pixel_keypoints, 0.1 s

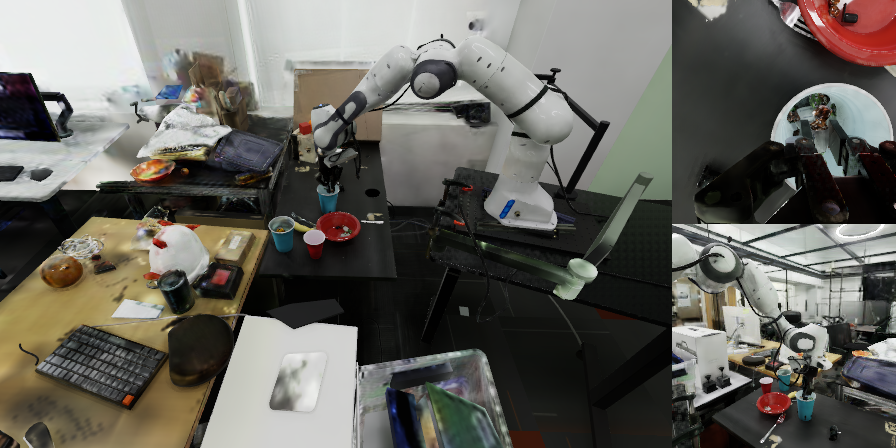R -23 -147 1434, 10 84 54, -80 39 -46, 16. Camera 926, 0 -76 -64

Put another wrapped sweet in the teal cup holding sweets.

R489411503494449501490451506
